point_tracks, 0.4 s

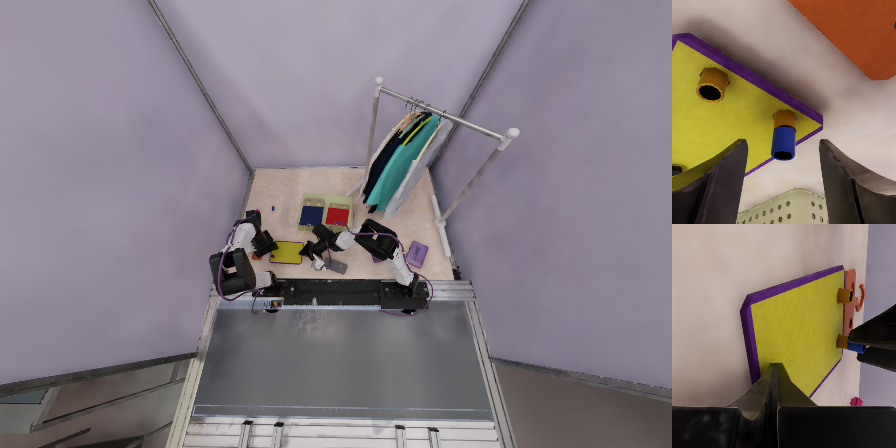R -174 152 995, -79 57 22, -54 -50 -68, 0. L -318 104 992, -2 48 88, -61 -70 37, 51. Camera 962, -3 -47 -88
0: (319.9, 241.0, 0.968)
1: (302.8, 254.7, 1.001)
2: (300.2, 253.2, 0.988)
10: (266.1, 234.3, 0.886)
11: (269.5, 239.4, 1.005)
12: (276.4, 249.9, 0.979)

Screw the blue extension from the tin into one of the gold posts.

0: (320.5, 241.5, 0.972)
1: (303.9, 255.4, 1.007)
2: (301.2, 253.8, 0.993)
10: (266.1, 234.4, 0.886)
11: (269.5, 239.8, 1.004)
12: (276.1, 249.8, 0.979)
